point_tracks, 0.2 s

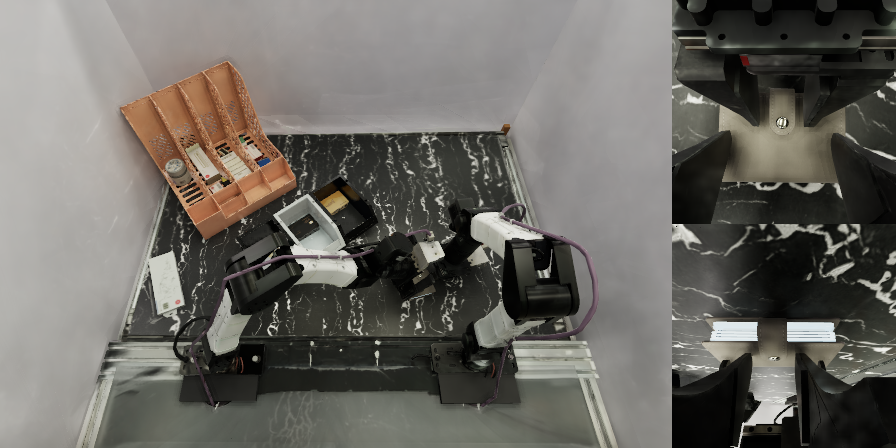R 242 133 996, -23 56 79, 27 82 -50, 36. L 212 134 987, 79 9 61, 28 82 -50, 80. Camera 962, -2 -51 -86
0: (447.1, 251.1, 0.900)
1: (422.1, 264.5, 1.010)
2: (430.2, 283.0, 0.982)
10: (383.6, 273.7, 0.914)
11: (423.2, 291.5, 0.962)
12: (408.5, 258.0, 1.011)

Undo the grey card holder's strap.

0: (446.8, 251.7, 0.900)
1: (422.9, 266.8, 1.007)
2: (429.7, 281.9, 0.984)
10: (383.3, 274.4, 0.917)
11: (422.2, 292.2, 0.967)
12: (407.6, 259.1, 1.016)
